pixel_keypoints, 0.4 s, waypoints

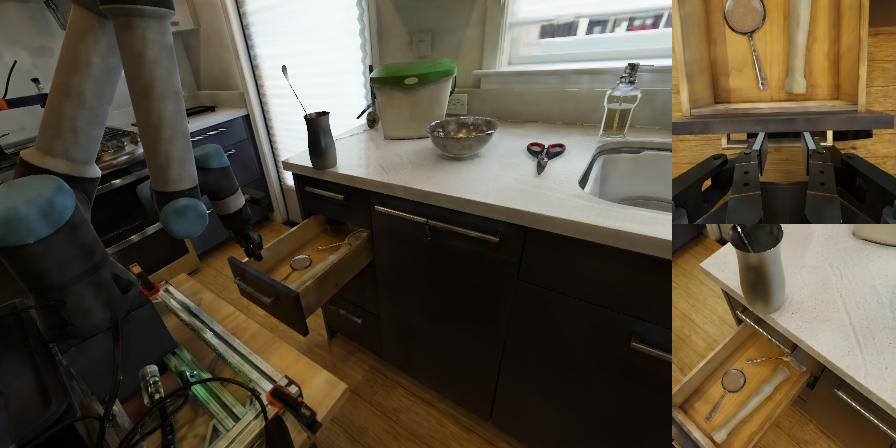R -221 80 884, 21 79 57, 73 26 -63, 31. Camera 367, -14 -85 -51

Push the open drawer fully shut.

R375478442385536438395545436
